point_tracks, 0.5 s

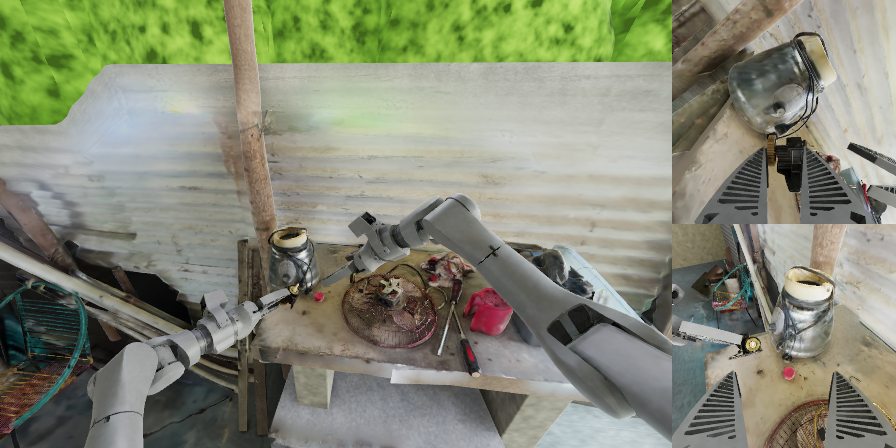R 4 133 782, -60 43 68, 53 -42 74, 119. L -162 219 797, 55 -15 82, 51 -72 -47, 46. Base. Camera 673, 0 -87 -50
0: (365.3, 255.4, 0.701)
1: (323.8, 284.1, 0.731)
2: (349.2, 257.5, 0.833)
10: (247.3, 315.7, 0.698)
11: (285.5, 291.8, 0.782)
12: (276.2, 304.9, 0.813)
base: (0.000, 0.000, 0.000)

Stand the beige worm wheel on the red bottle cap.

0: (358.0, 255.5, 0.692)
1: (319.3, 281.4, 0.732)
2: (340.3, 260.3, 0.814)
10: (250.0, 320.7, 0.707)
11: (287.2, 295.2, 0.779)
12: (287.3, 300.3, 0.789)
